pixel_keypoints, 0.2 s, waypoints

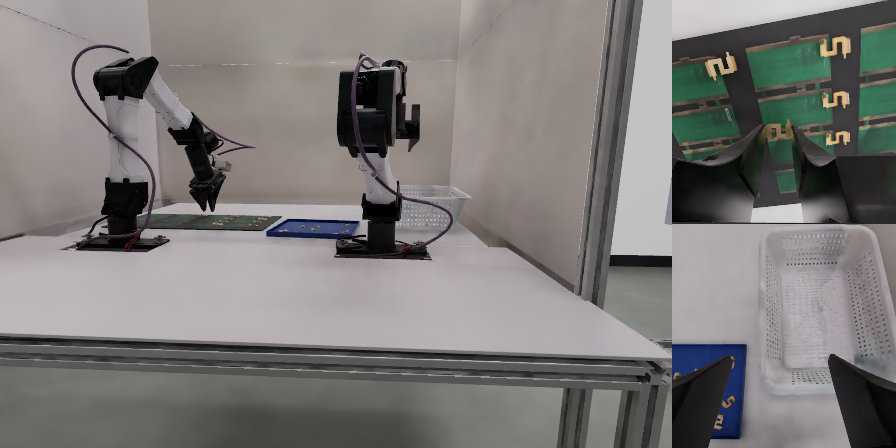R 149 -214 1093, 14 26 96, 99 3 -15, 94. L -405 -57 1277, 12 78 62, 97 5 -24, 27. Camera 226, 0 -98 -18

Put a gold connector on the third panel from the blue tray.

R554351500534383499573383501 L356425505373471510362470506
